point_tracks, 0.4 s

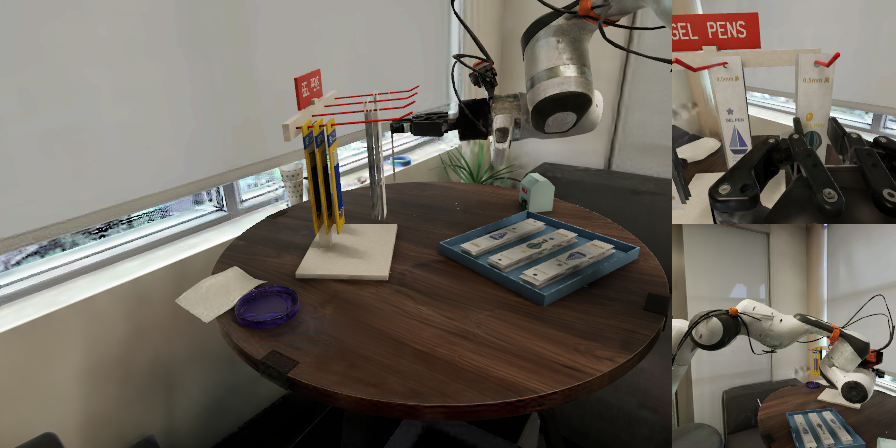R 120 -191 866, -97 2 25, 22 -38 90, 32. Camera 386, -9 -91 -39
0: (461.5, 121.1, 0.837)
1: (396.2, 128.6, 0.843)
2: (398.7, 123.8, 0.890)

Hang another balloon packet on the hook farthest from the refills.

0: (453.8, 122.4, 0.843)
1: (389.9, 126.7, 0.860)
2: (390.8, 124.7, 0.878)
